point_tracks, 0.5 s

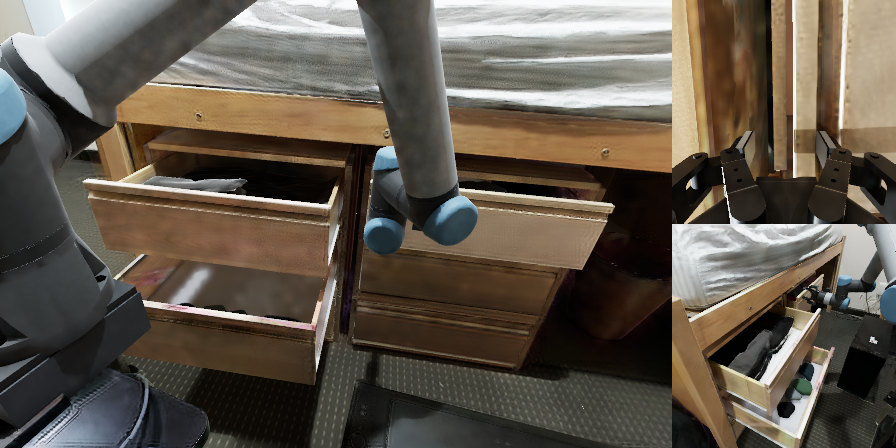R 163 -106 868, 26 -46 85, -5 87 48, 55. Camera -128, 4 -87 -49
0: (393.0, 201.7, 0.766)
1: (400.2, 169.9, 0.850)
2: (396.0, 196.5, 0.886)

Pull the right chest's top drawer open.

0: (393.7, 206.9, 0.738)
1: (401.0, 173.4, 0.822)
2: (396.8, 200.7, 0.858)
